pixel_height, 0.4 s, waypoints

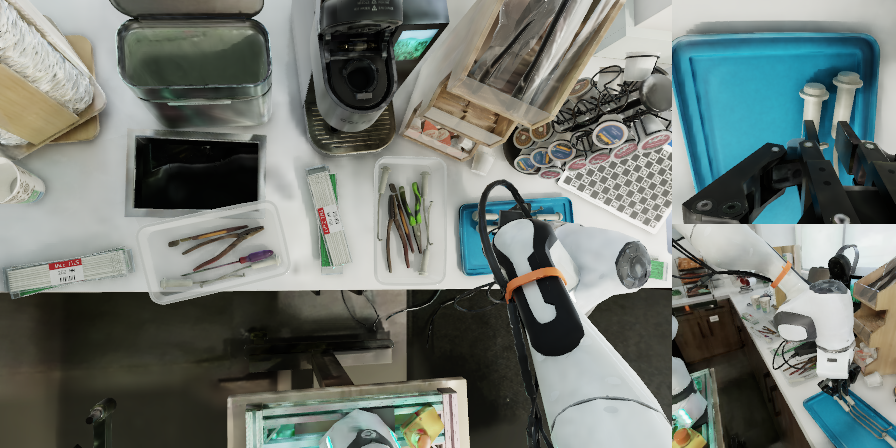R 508 834 44, 0 98 20, 1 -20 98, 21. Camera 891, 16 98 6, 99 -16 0

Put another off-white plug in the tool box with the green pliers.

R492230024499500499501
